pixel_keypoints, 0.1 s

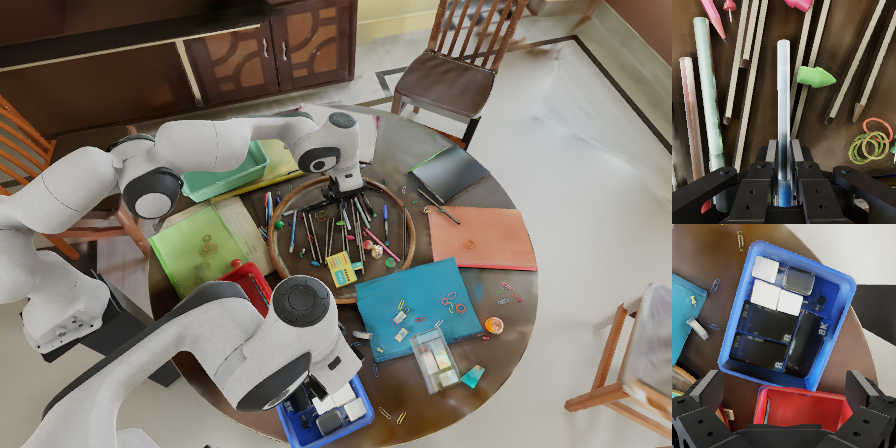R -42 260 782, 0 51 86, -73 59 -36, 85. L 20 -62 1291, 1 59 80, -96 24 -16, 8. Camera 1122, 0 -51 -86

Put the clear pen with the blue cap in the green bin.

L505430499502471499508469498
